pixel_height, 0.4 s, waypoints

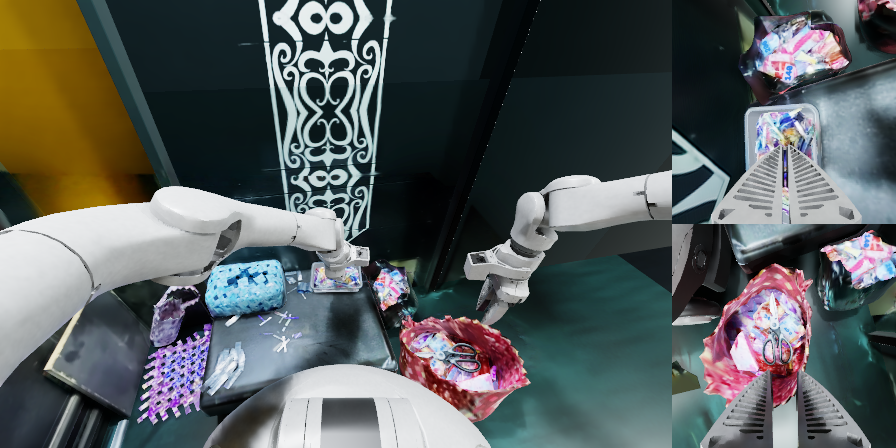R 394 631 413, 0 100 0, 13 0 99, 33. L 25 707 611, 13 90 41, -2 42 -91, 4. Base. Camera 971, 0 62 78, 100 0 0

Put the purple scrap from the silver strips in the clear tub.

R484314340500500500503 L343275263500500500499 B500500500
